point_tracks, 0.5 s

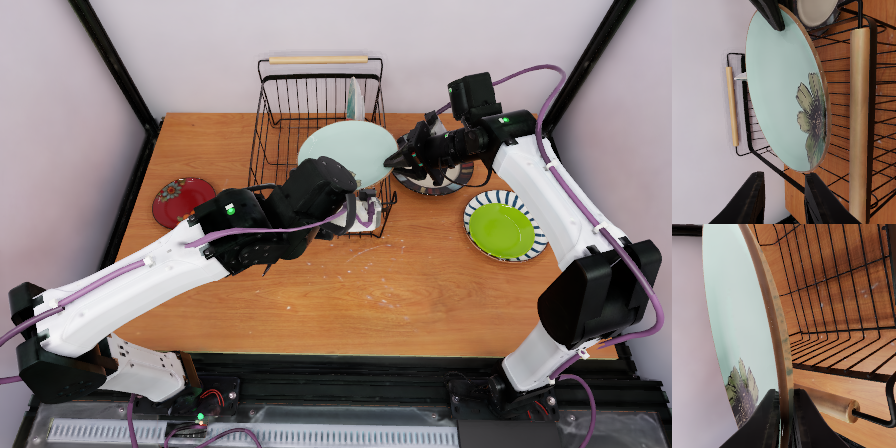R 105 -113 759, -71 10 70, 59 62 51, 6. L -13 -61 651, 25 -40 88, -2 91 42, 20. Camera 851, -1 -52 -85
0: (449.6, 149.1, 0.675)
1: (388.1, 159.1, 0.752)
2: (395.2, 168.6, 0.765)
10: (304.3, 214.6, 0.545)
11: (327.7, 197.8, 0.660)
12: (328.1, 174.6, 0.643)

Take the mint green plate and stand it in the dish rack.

0: (449.6, 149.1, 0.675)
1: (388.9, 160.2, 0.754)
2: (394.4, 167.6, 0.764)
10: (306.6, 220.7, 0.576)
11: (330.3, 212.3, 0.695)
12: (330.3, 175.2, 0.669)
